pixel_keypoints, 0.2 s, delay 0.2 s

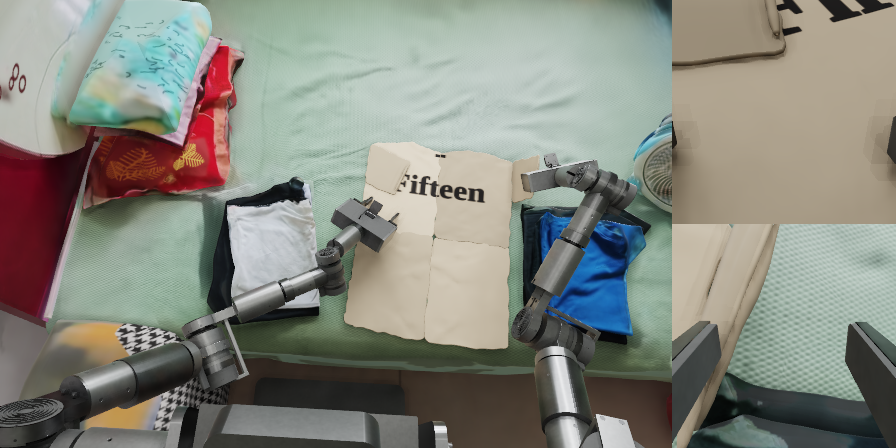R 547 -126 1234, 18 -11 98, 96 -20 -20, 49. L 131 -43 1324, 50 -39 77, 81 53 -26, 80. Camera 1194, -1 -43 -90

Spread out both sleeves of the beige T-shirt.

R726436516697442515727431515 L528502499562492500530463501
